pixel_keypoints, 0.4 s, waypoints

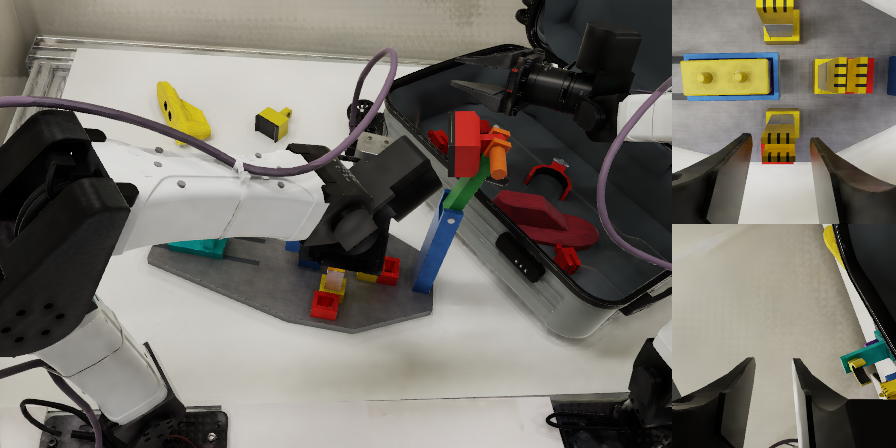R 185 -220 866, -84 -33 42, -13 89 43, 28. L 6 37 762, -1 0 100, 98 18 1, 42. Camera 710, 13 -64 -76

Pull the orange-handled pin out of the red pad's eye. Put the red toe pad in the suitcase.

R703301381633248436630297438 L500545420523540435468526432
